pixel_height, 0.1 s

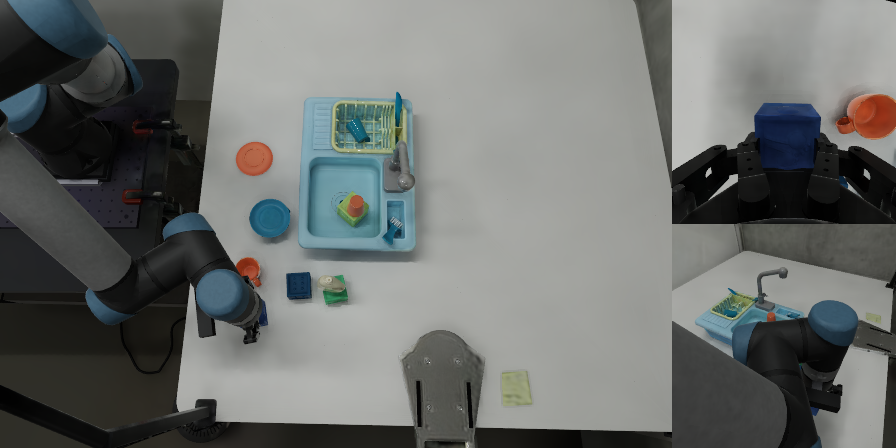R -180 994 98, 0 100 -1, -19 0 98, 42. Camera 1095, 0 96 29, 100 0 0

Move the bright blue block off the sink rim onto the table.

R244323079500515500460
